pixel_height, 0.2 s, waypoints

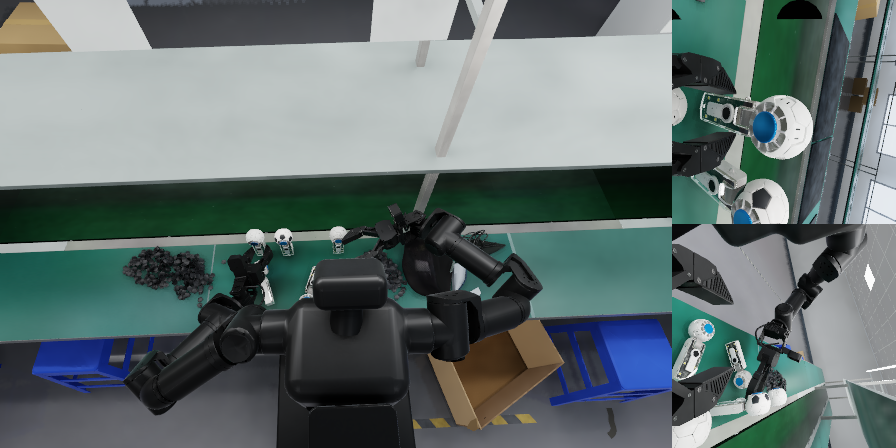R 29 1060 440, -91 23 -34, -29 23 93, 81. L -297 1222 521, 2 51 86, 98 -17 7, 52. Camera 1290, 0 89 46, 100 1 0

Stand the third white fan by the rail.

R346253229500500500501 L261250059500500500494
